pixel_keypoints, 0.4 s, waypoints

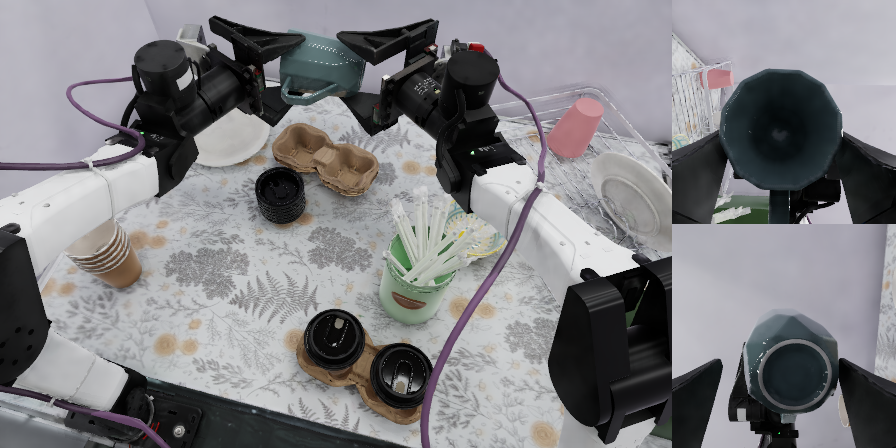R 19 -220 636, -61 -68 42, 1 52 86, 92. L -59 -227 645, 66 -63 41, 1 -53 -85, 82. Camera 750, 0 -52 -85

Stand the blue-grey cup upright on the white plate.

R585351497530225502527317496 L393327502456235531458288478
